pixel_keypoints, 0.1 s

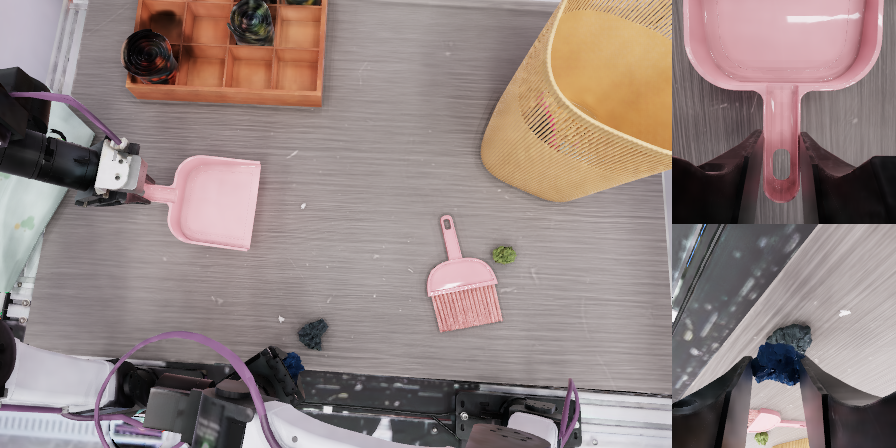R -78 220 647, -2 18 98, -54 -83 14, 33. L -285 -50 650, 69 20 70, -11 98 -18, 25. Camera 751, 0 -18 -98

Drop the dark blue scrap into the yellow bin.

R443747475462744479447703479 L223416500312461504314442497
